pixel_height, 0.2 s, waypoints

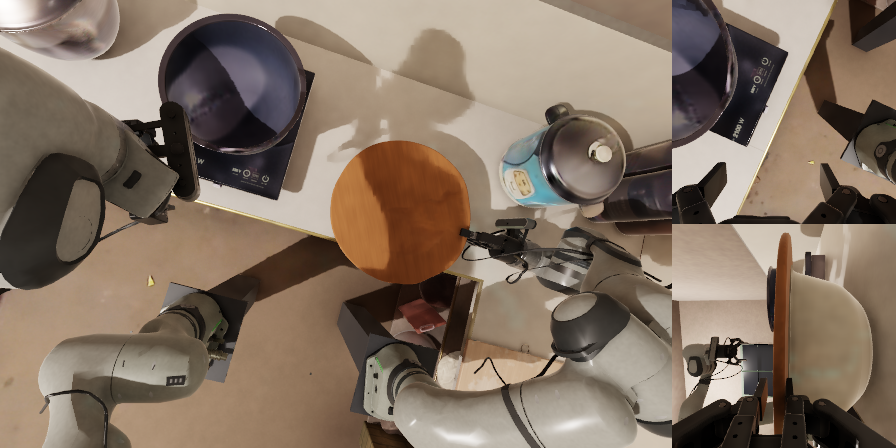R 452 797 23, -94 -6 32, -6 100 2, 21. L -230 550 101, 0 100 0, 16 0 -99, 88. Camera 932, 12 99 6, 99 -12 0

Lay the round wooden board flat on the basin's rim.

R463233132499500498521 L166182382500500500500
